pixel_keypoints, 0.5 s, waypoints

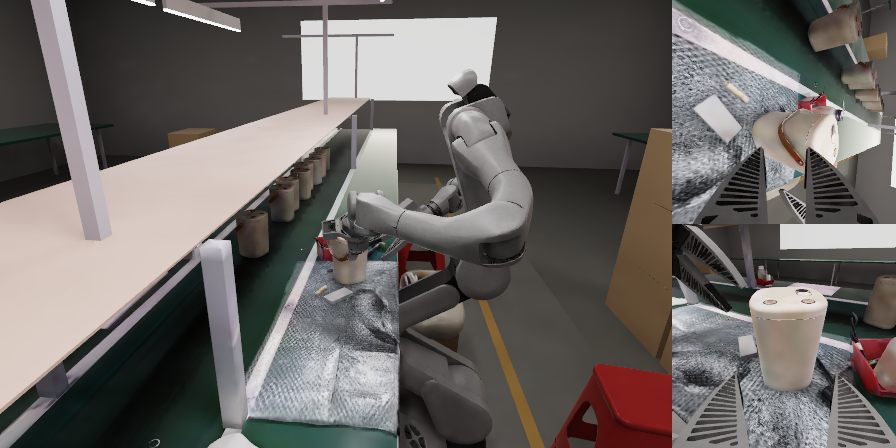R 141 94 1423, -82 56 -13, -36 -31 88, 118. L 44 79 1260, -7 36 93, -5 -93 36, 54. Camera 665, 0 -94 -34

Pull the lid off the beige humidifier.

R566511500548552497529529503 L512491517516510510511536506
